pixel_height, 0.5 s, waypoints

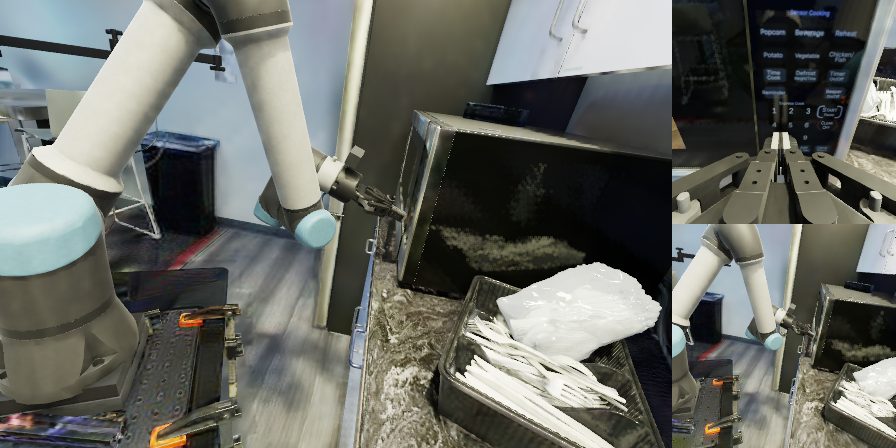R 166 239 617, 92 35 -17, -18 -1 -98, 1. Camera 382, 5 41 91, 99 -12 0

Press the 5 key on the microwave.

R398214146500500500499
